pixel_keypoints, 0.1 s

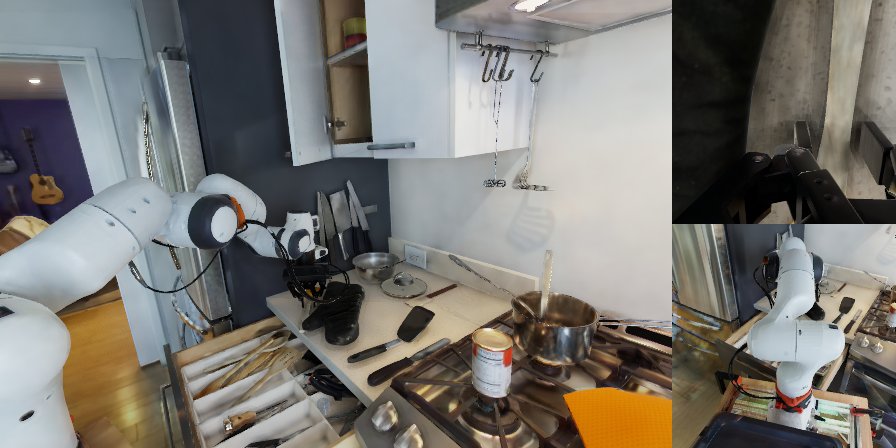R -96 284 1178, 8 94 32, -100 6 6, 37. Camera 566, -9 -97 -24

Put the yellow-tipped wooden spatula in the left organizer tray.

R470573499476618500471619498
